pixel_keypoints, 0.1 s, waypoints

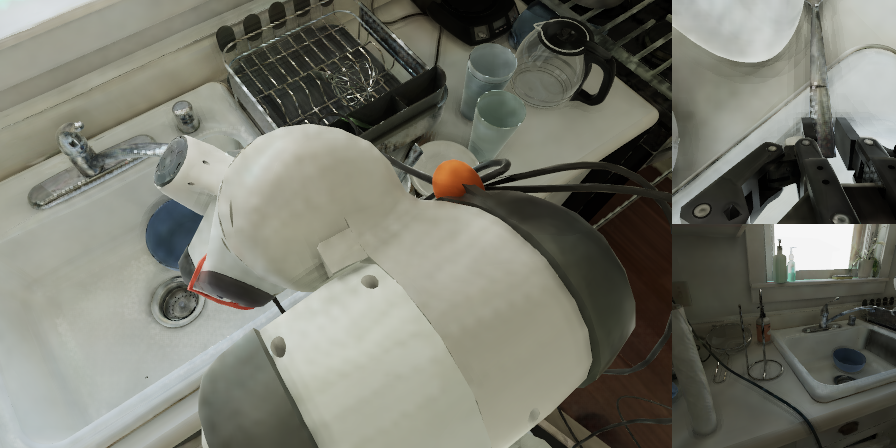R -28 30 869, 50 31 81, -6 94 -32, 18. Camera 816, 0 -46 -89

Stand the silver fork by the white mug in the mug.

R443499451486523454485540460
